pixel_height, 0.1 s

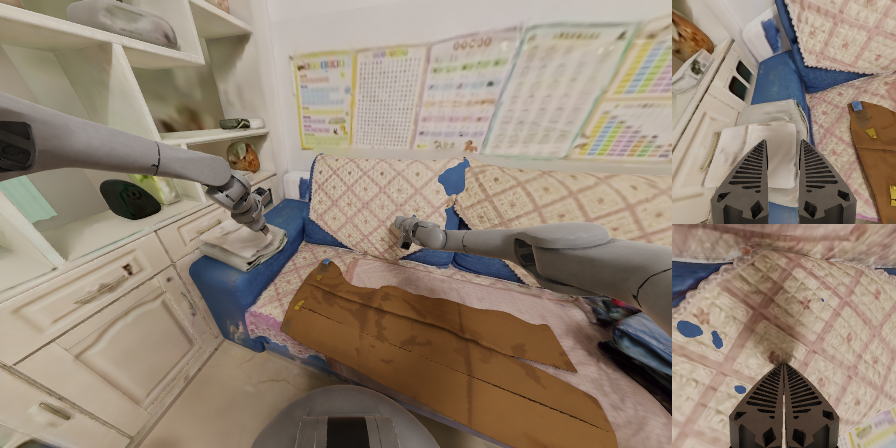R 312 472 847, 4 36 93, -97 -21 12, 0. L -314 406 665, -17 74 65, 86 43 -26, 59. Base. Camera 705, 0 50 87, 100 0 0

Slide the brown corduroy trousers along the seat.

R398221230500500500500 L259229299500500500501 B500500500
